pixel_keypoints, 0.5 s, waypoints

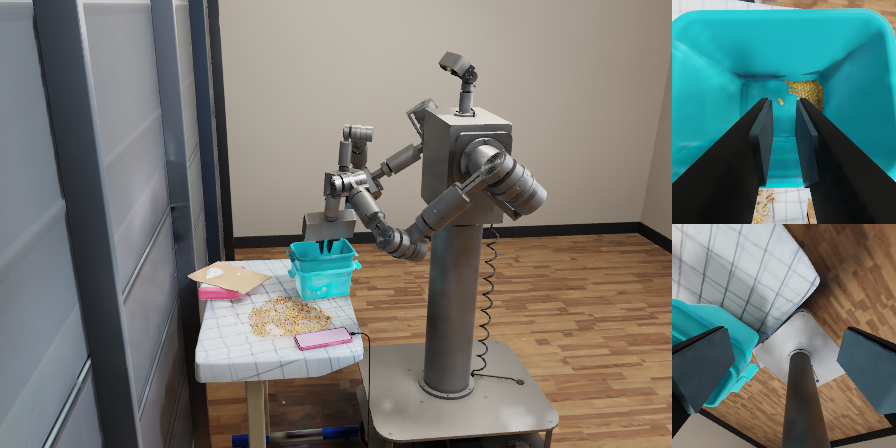R 15 -37 2086, -8 96 26, 61 -16 78, 82. L -35 75 1893, -12 65 75, 97 -9 24, 16. Camera 885, 0 -94 -34

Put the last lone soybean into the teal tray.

R507434499495487498513481499 L499485443507524449483526443
